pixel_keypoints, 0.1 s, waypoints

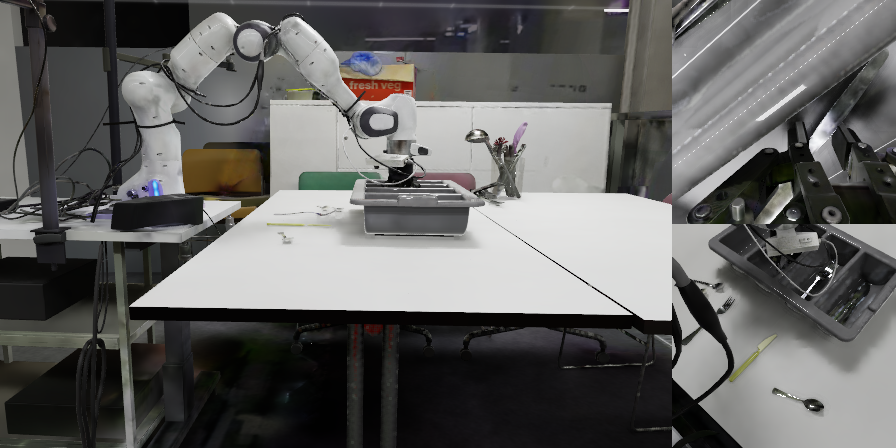R 194 -38 1521, 0 98 18, -74 -12 66, 26. Camera 266, 0 -98 -18

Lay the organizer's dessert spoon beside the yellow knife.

R563417499565476504560474494
